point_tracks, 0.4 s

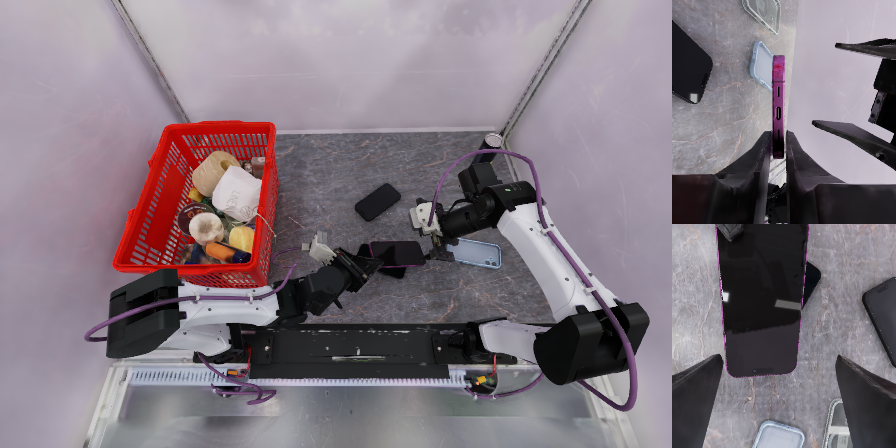R 197 39 735, -72 33 61, -16 -94 31, 83. L 94 93 739, 63 -51 59, 30 -54 -78, 8. Camera 851, -3 -49 -87
0: (468.1, 223.9, 0.662)
1: (424.1, 261.4, 0.719)
2: (413.5, 220.1, 0.751)
10: (344.9, 294.7, 0.667)
11: (377.7, 260.0, 0.728)
12: (373.0, 265.1, 0.749)

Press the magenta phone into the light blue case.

0: (459.7, 227.5, 0.661)
1: (415.0, 264.6, 0.714)
2: (404.8, 222.7, 0.746)
10: (344.9, 294.7, 0.667)
11: (377.1, 260.6, 0.731)
12: (373.7, 264.4, 0.746)
